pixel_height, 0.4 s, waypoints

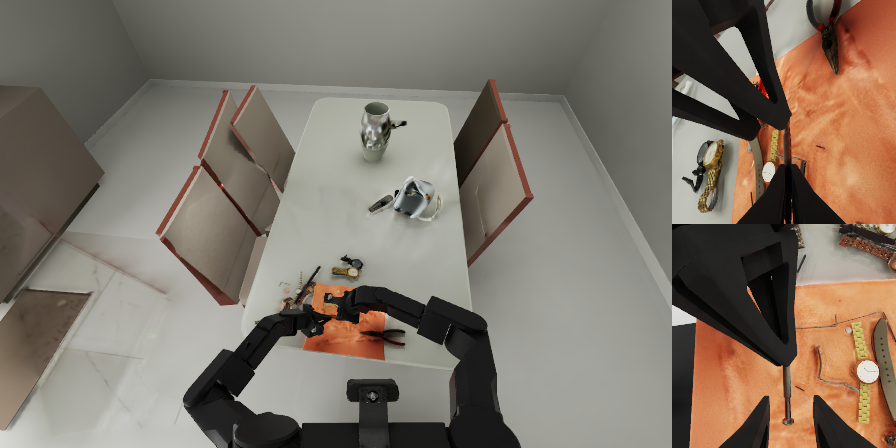R -25 1108 499, -49 87 7, 14 0 99, 26. L -66 1128 498, 83 46 31, -11 68 -73, 4. Camera 1200, -3 77 64, 100 3 0

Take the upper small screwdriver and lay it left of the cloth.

R343311093501502501514 L307317071470494506496
